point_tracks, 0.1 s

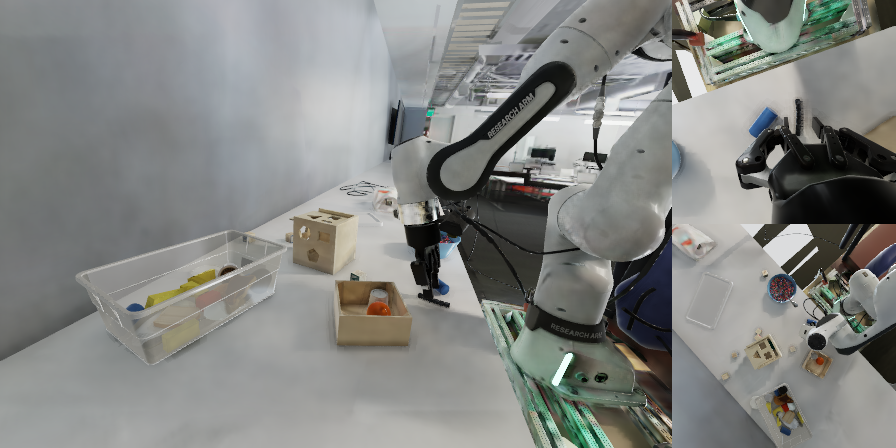R 226 154 667, 21 96 18, -54 27 -80, 47. Camera 358, 6 -96 -29
0: (423.5, 240.9, 0.645)
1: (435.1, 282.9, 0.694)
2: (427.3, 295.8, 0.640)

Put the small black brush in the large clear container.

0: (423.0, 246.4, 0.645)
1: (435.1, 287.7, 0.693)
2: (427.4, 301.3, 0.639)
